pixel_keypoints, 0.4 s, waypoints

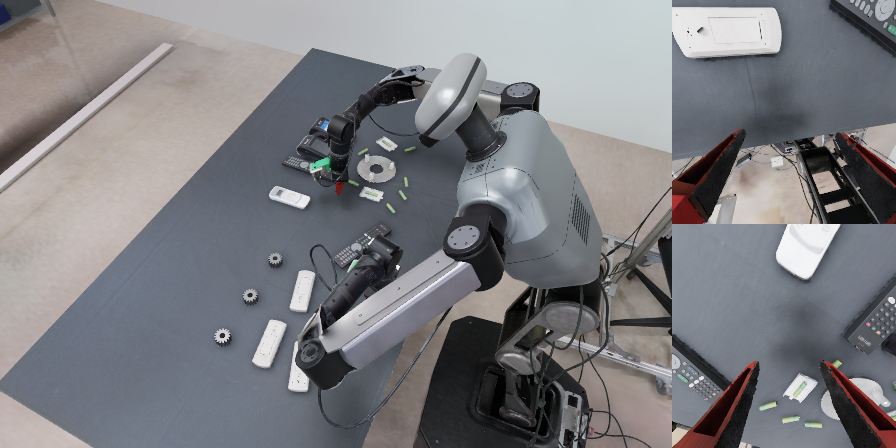R 8 -124 1514, -6 65 76, -11 -76 64, 59. L 123 179 1235, 6 48 87, 48 -78 40, 100. Camera 1167, 0 -64 -76

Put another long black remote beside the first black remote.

R530443446532497451519476443
